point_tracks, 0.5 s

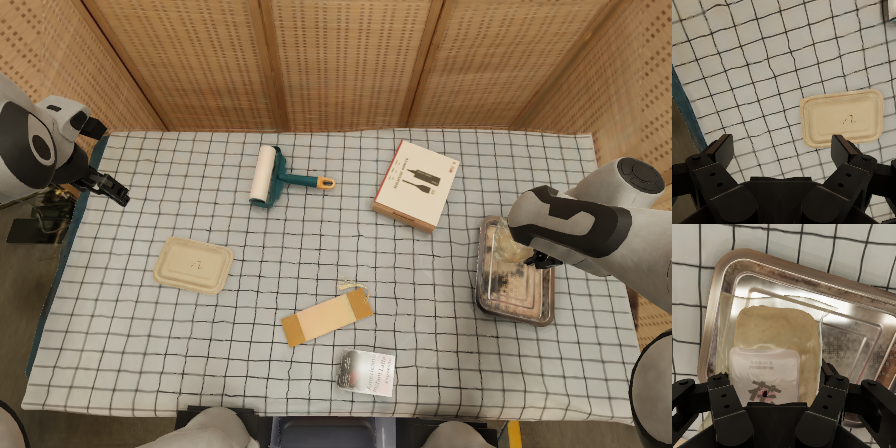R 437 51 835, -3 38 93, 4 93 -38, 61. L -453 -59 712, -1 36 93, 94 31 -11, 85. Camera 871, 1 -36 -93
0: (557.5, 227.0, 0.724)
1: (522.5, 229.8, 0.850)
2: (531.0, 263.4, 0.820)
10: (61.6, 161.9, 0.601)
11: (127.6, 202.2, 0.706)
12: (80.9, 185.8, 0.718)

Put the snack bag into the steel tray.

0: (546.3, 234.7, 0.778)
1: (516.3, 235.9, 0.905)
2: (522.9, 267.7, 0.875)
10: (61.6, 161.9, 0.601)
11: (127.7, 202.2, 0.706)
12: (80.9, 185.8, 0.718)
